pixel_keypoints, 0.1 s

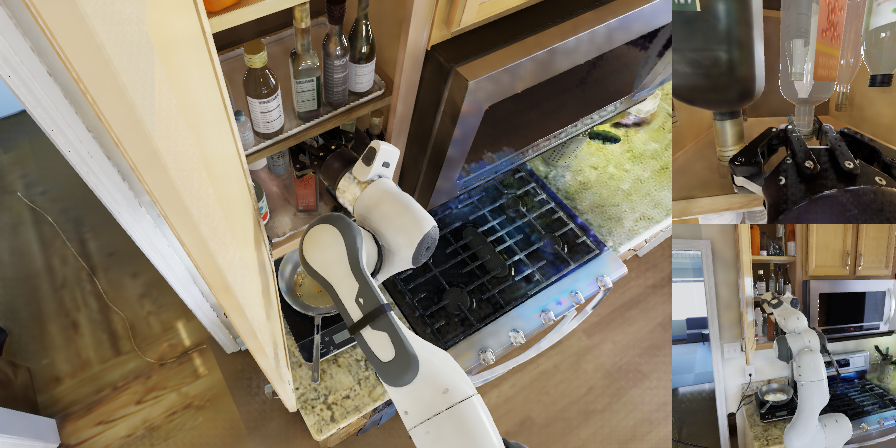R -68 -175 861, -60 -62 51, -79 52 -31, 31. Camera 1419, 1 -50 -87

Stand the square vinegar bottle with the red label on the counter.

R503413487468357481460365492
